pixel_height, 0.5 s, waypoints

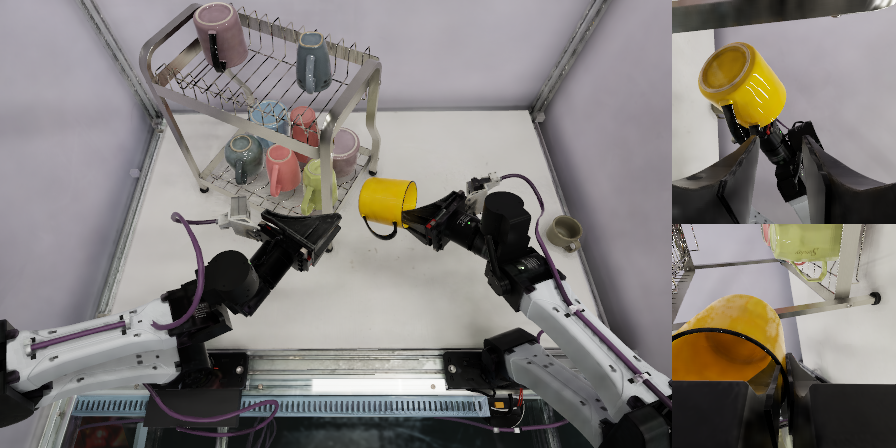R 115 629 376, -67 29 68, 25 96 -16, 4. L -21 542 312, 57 -3 82, 8 -99 -9, 35. Camera 848, -2 87 50, 100 2 0

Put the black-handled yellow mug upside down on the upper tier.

R400209260518494520496 L338227304495498488501
